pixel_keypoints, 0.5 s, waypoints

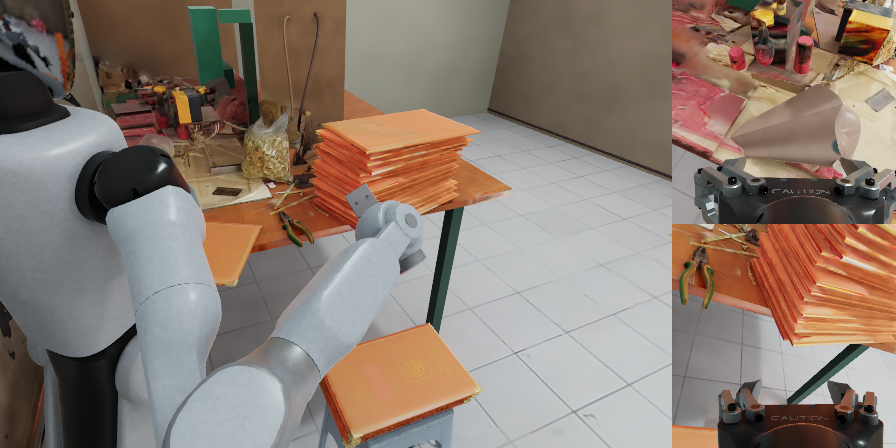R 100 40 899, 9 8 99, 86 -51 -4, 73. L -701 -322 1117, 41 49 77, 72 34 -60, 101. Camera 590, 1 -85 -52

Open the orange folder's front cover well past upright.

R513532526503547523529511523
